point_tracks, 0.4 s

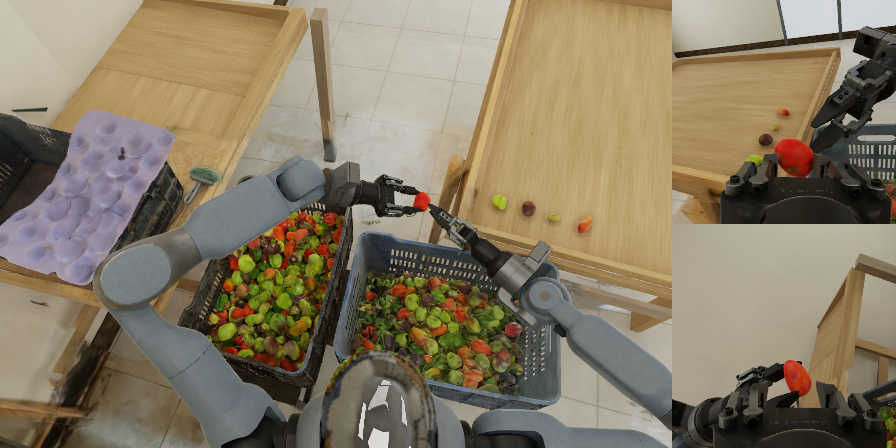R 217 -30 955, -68 -63 38, 27 26 93, 50. L 193 -49 973, 89 12 43, 0 96 -27, 36. Camera 1161, -8 -47 -88
0: (475.6, 245.2, 0.910)
1: (431.7, 205.9, 0.923)
2: (433.7, 215.0, 0.988)
10: (375.8, 194.7, 0.921)
11: (421.2, 214.2, 0.965)
12: (419.8, 190.8, 0.980)

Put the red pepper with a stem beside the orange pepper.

0: (472.3, 242.4, 0.917)
1: (428.4, 204.3, 0.934)
2: (430.9, 212.9, 0.994)
10: (375.7, 194.6, 0.921)
11: (421.0, 212.7, 0.966)
12: (419.9, 192.3, 0.979)
